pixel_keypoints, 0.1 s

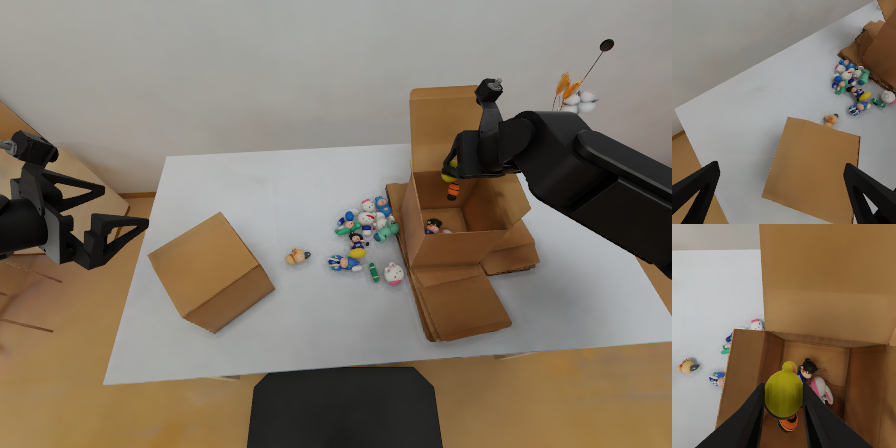R 213 -106 530, -23 1 97, 97 -7 23, 29. L -312 -23 425, 43 -23 87, 83 49 -28, 99. Base. Camera 672, 0 -50 -87

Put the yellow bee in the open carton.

R666406578607430561626428559 L164506500309506501258447500
